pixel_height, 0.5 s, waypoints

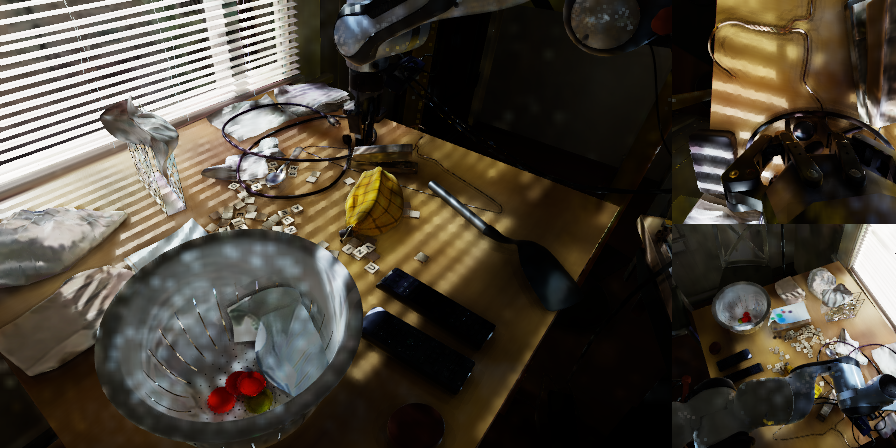R 69 515 918, 1 100 0, -45 0 -89, 43. Camera 529, 0 65 76, 100 -1 0

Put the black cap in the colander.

R363137013500500500457
